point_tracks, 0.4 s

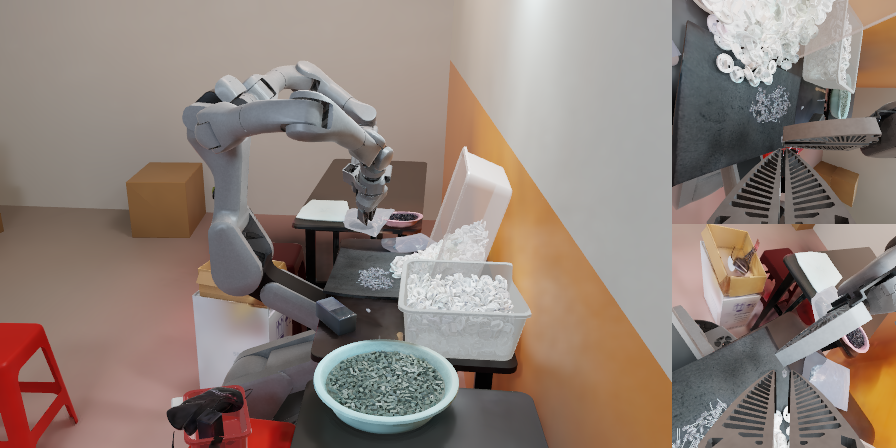R 99 -15 1982, -1 53 85, 64 -64 42, 17. L 78 -29 2007, -8 84 -53, 1 -53 -85, 2. Camera 819, 0 -94 -34
0: (369.4, 197.7, 1.880)
1: (363.6, 223.0, 1.974)
2: (370.8, 215.6, 1.989)
10: (362.7, 184.7, 2.071)
11: (360.5, 213.1, 1.997)
12: (360.2, 216.8, 2.016)

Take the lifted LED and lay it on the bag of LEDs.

0: (369.7, 195.8, 1.873)
1: (363.7, 221.4, 1.966)
2: (371.2, 213.7, 1.982)
10: (362.7, 184.7, 2.070)
11: (360.6, 213.2, 1.998)
12: (360.3, 216.6, 2.015)
